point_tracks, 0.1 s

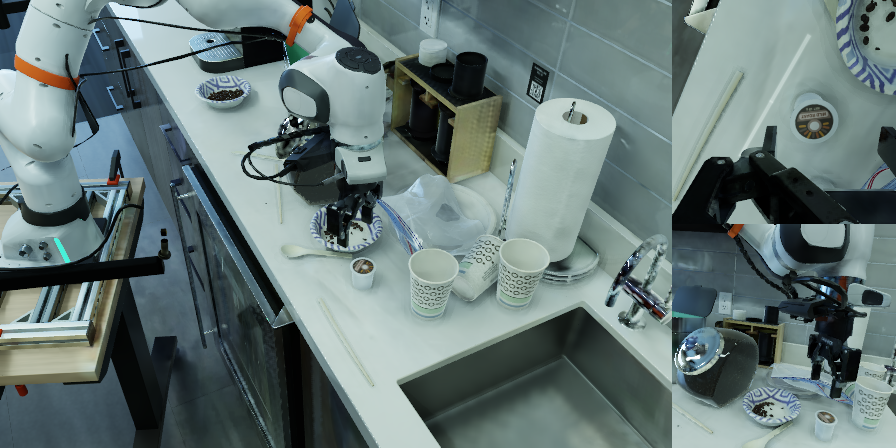R 35 15 1203, 0 77 64, 58 -53 63, 76. Camera 921, 0 -76 -65
0: (356.2, 179.2, 1.126)
1: (340.2, 246.4, 1.173)
2: (369.2, 218.6, 1.233)

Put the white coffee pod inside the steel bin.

0: (359.9, 185.7, 1.126)
1: (343.1, 251.8, 1.175)
2: (372.4, 224.0, 1.234)
